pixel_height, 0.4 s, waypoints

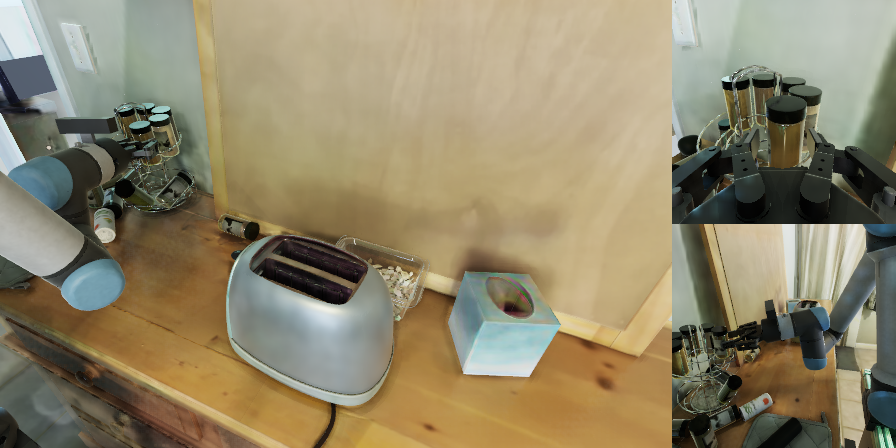R -420 324 741, 3 16 99, 100 -6 -2, 51. Camera 526, 3 57 82, 100 -5 0

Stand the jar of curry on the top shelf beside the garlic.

R129147210483504500499
